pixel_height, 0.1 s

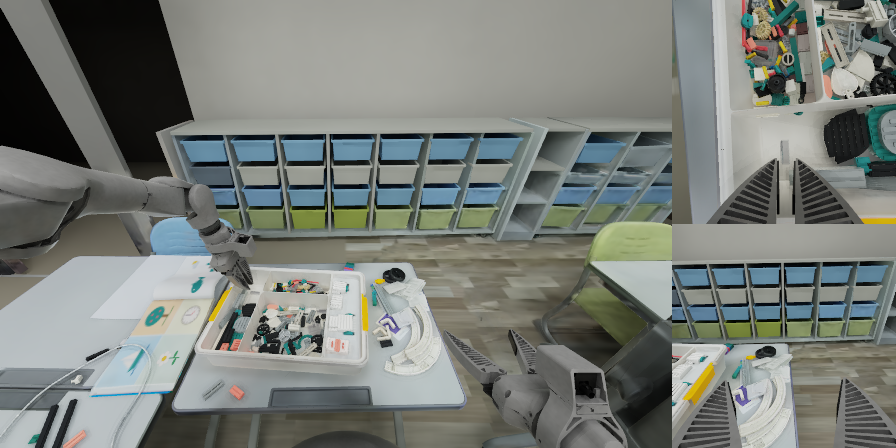R 282 453 287, -1 38 92, 100 0 1, 119. L -292 605 569, 18 98 9, -16 12 -98, 15. Base. Camera 666, 0 55 84, 100 0 0

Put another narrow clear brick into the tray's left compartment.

R480336213500500500500 L245279092500514502499 B500500500
